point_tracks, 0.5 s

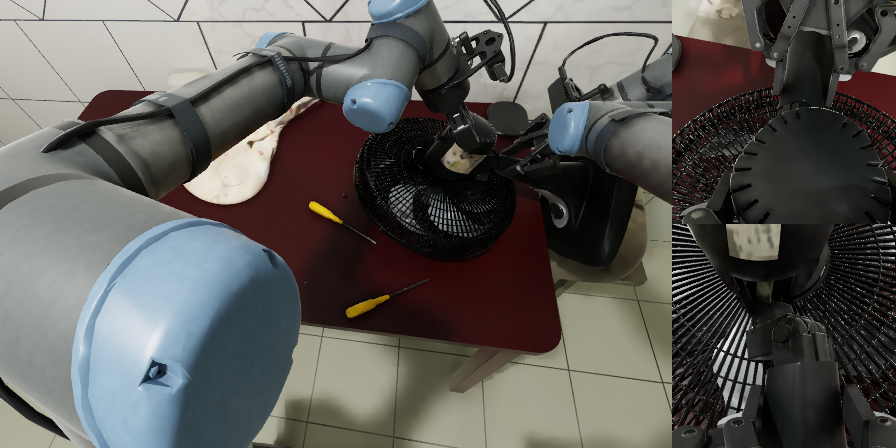R 359 -128 750, -57 34 74, 18 -83 52, 49. L 252 -170 680, 58 39 72, 8 85 -52, 82. Camera 742, -8 -54 -84
0: (568.9, 131.8, 0.661)
1: (509.4, 175.3, 0.732)
2: (507.0, 150.5, 0.768)
10: (447.0, 93.0, 0.594)
11: (477.2, 154.5, 0.654)
12: (462.7, 115.3, 0.707)

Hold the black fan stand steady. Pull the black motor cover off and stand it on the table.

0: (569.0, 131.8, 0.661)
1: (508.7, 167.7, 0.743)
2: (507.7, 157.4, 0.758)
10: (474.1, 39.3, 0.515)
11: (501.8, 105.7, 0.586)
12: (490.7, 81.0, 0.617)
